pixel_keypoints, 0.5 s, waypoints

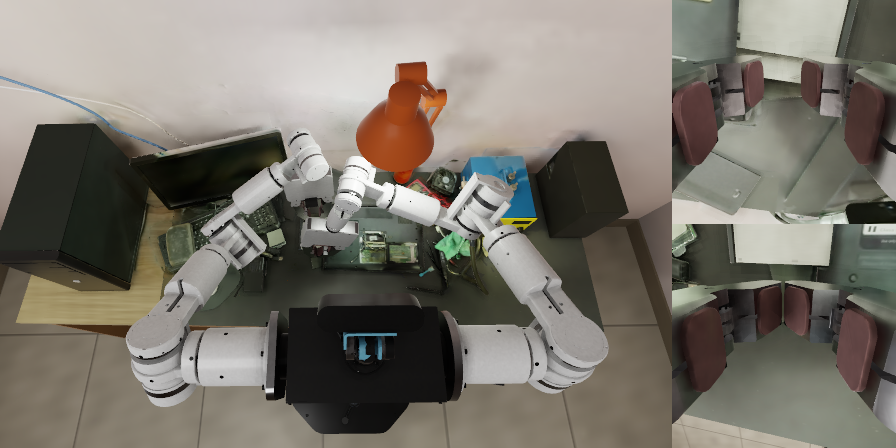R -70 103 1336, -22 35 91, 97 13 19, 15. L -76 -32 1395, 5 43 90, -99 10 1, 41. Camera 1338, -1 -38 -93

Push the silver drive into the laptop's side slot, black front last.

R511526498498541499505542498 L463476495461507489476489502
